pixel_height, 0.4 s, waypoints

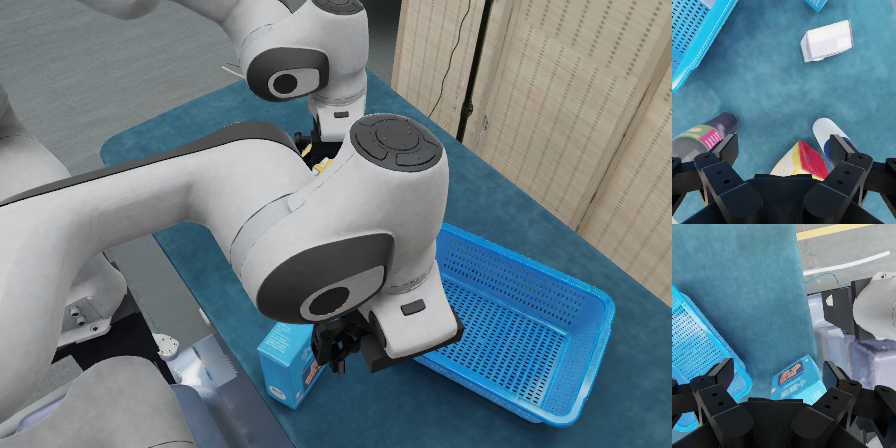R 47 615 315, 1 100 0, -93 1 -36, 85. L 3 730 708, 0 100 0, -99 0 -11, 85. Camera 947, 0 77 64, 100 0 0

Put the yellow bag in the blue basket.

R376352331 L321143201500547500499
